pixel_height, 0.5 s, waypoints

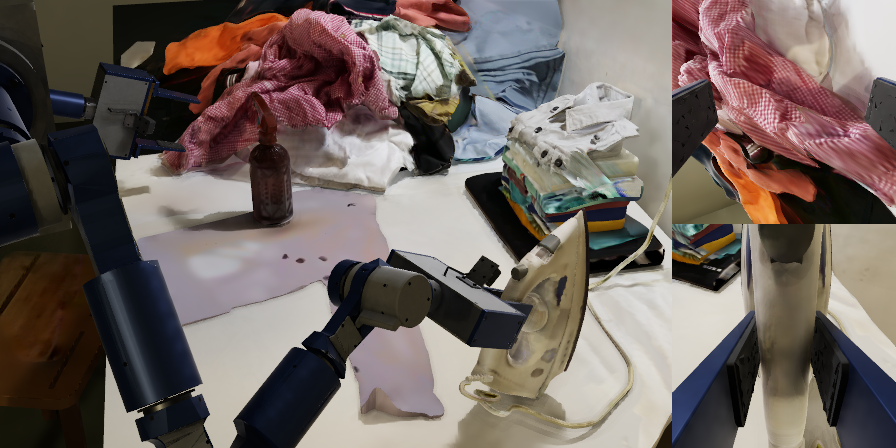R 219 695 964, 68 49 55, 62 2 -78, 26. L -275 709 1548, 82 36 44, -34 93 -14, 86. Camera 842, 0 51 86, 100 0 0

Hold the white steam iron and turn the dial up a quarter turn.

R548284152468501541474 L184123133500500500500
